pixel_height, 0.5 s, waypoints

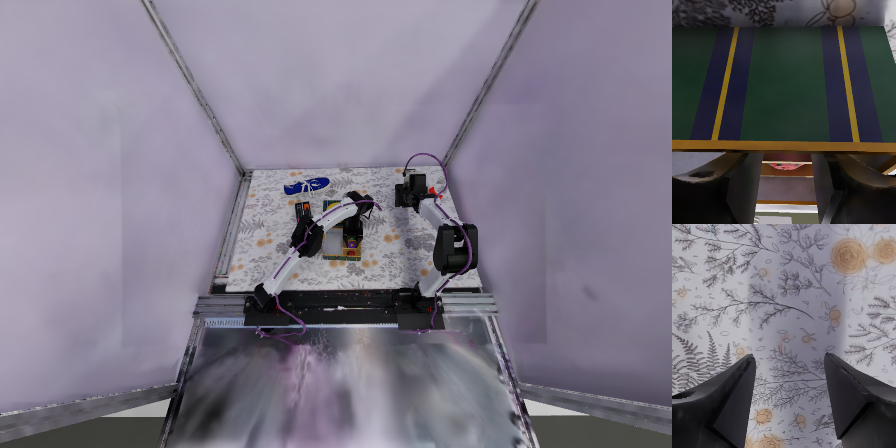R 292 843 611, -4 71 70, 100 0 5, 50. L 55 928 433, -1 98 -18, 100 0 -6, 32. Camera 958, -2 86 50, 100 2 0

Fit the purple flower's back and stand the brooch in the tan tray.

R402201115500499500501 L352244034501500501515
